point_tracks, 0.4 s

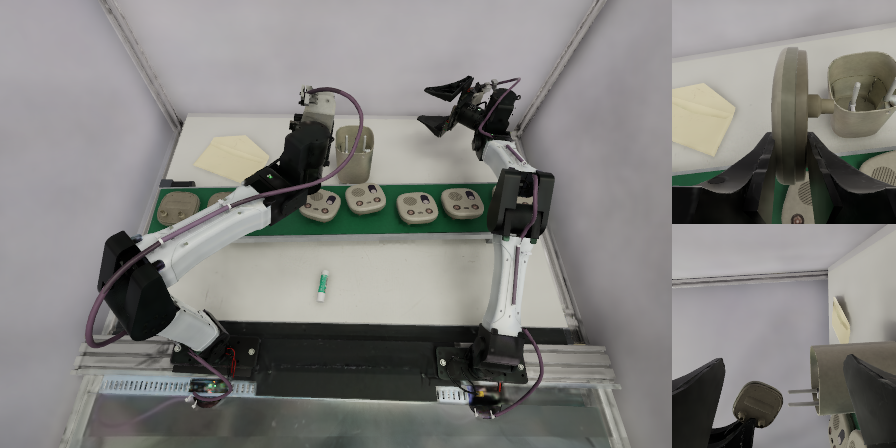R 249 -328 934, -76 -55 35, 1 53 85, 88. L -52 -190 748, 4 -74 68, 99 13 8, 23. Camera 844, -1 -50 -87
0: (465.8, 124.1, 0.892)
1: (431.5, 87.2, 0.888)
2: (422.7, 119.9, 0.980)
10: (307.3, 171.8, 0.666)
11: (322.2, 138.7, 0.749)
12: (302.5, 135.8, 0.746)

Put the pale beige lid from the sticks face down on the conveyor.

10: (276.5, 206.5, 0.681)
11: (277.3, 171.4, 0.768)
12: (268.1, 180.7, 0.777)
